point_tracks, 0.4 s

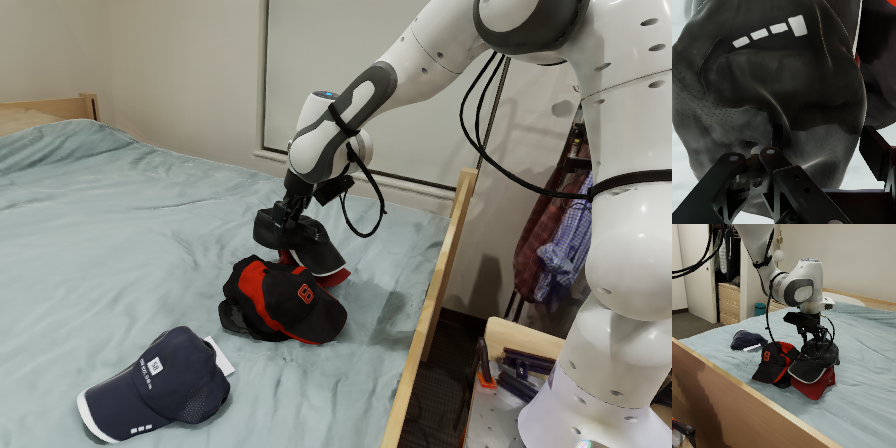R -124 4 971, -32 76 56, -48 38 -79, 59. Camera 578, 10 -90 -42
0: (299.3, 186.4, 0.903)
1: (295.4, 219.7, 1.002)
2: (277.4, 231.8, 0.940)

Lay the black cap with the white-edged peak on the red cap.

0: (300.5, 190.1, 0.902)
1: (293.2, 225.9, 0.986)
2: (284.3, 232.3, 0.955)
